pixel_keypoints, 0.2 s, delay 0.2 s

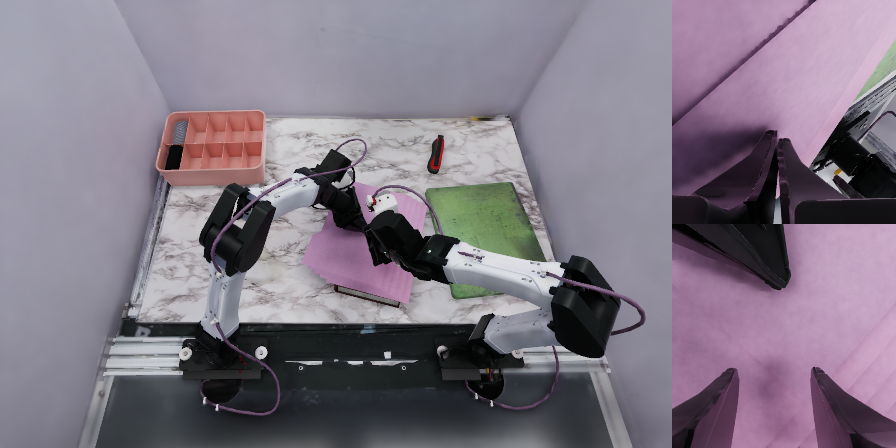R 106 48 931, -29 -27 92, 91 -37 17, 41. L 78 9 996, 65 36 67, 75 -46 -48, 0. Camera 946, 1 -49 -87

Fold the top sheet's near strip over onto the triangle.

R580516510539504492554485498 L480474476517495470512500472
